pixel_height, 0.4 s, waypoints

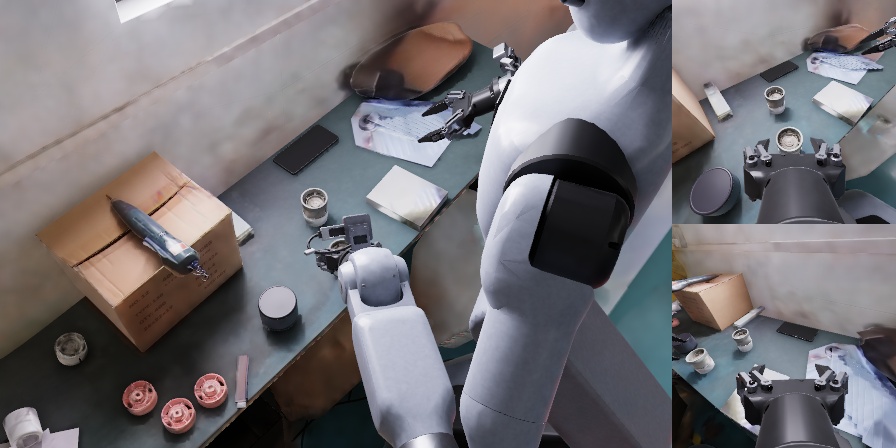R 183 829 1042, -80 58 14, 18 1 98, 90. L 16 894 756, -12 65 75, 99 -2 17, 74. Camera 1018, 0 74 68, 100 0 0

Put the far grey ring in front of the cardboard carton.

L343250095500500500501
